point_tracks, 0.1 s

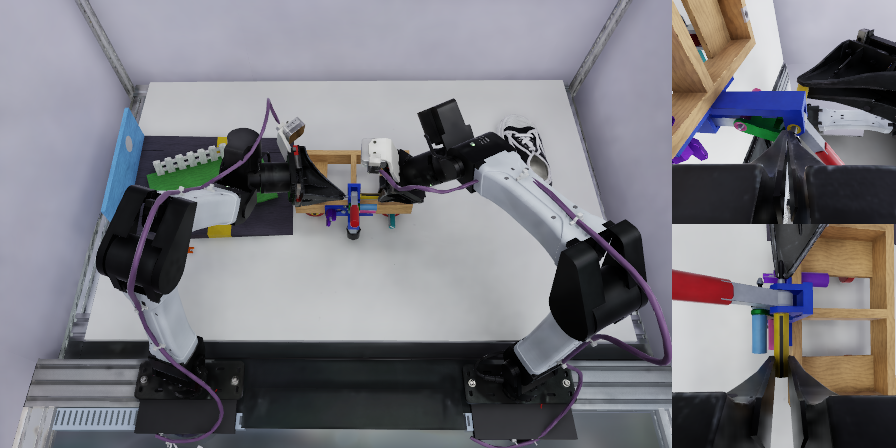R 87 -56 919, -75 21 63, 2 -94 34, 11. L 1 -62 939, 98 -6 19, 16 -35 -92, 0. Camera 955, -2 -48 -88
0: (438.6, 176.8, 0.844)
1: (382.6, 201.8, 0.914)
2: (382.3, 186.5, 0.925)
10: (273.8, 195.0, 0.915)
11: (337.3, 189.5, 0.929)
12: (335.6, 193.8, 0.948)

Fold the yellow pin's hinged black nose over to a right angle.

0: (438.6, 176.8, 0.844)
1: (382.4, 198.9, 0.916)
2: (382.3, 189.1, 0.923)
10: (267.6, 194.4, 0.909)
11: (331.8, 189.2, 0.920)
12: (330.4, 193.3, 0.939)
